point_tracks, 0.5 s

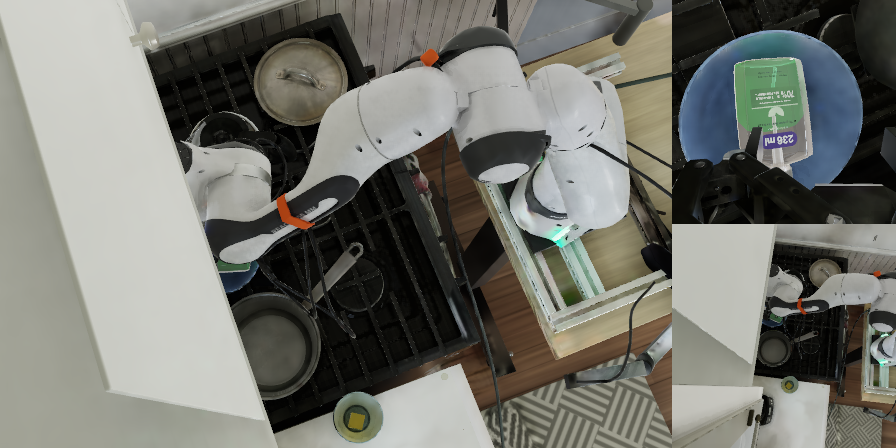R -216 59 1519, 7 44 90, 1 90 -44, 88. Camera 1640, 0 -24 -97
0: (203.1, 227.9, 1.411)
1: (218.6, 229.9, 1.542)
2: (215.3, 284.2, 1.495)

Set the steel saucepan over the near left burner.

0: (260.4, 240.4, 1.356)
1: (270.4, 247.6, 1.483)
2: (259.6, 294.4, 1.442)
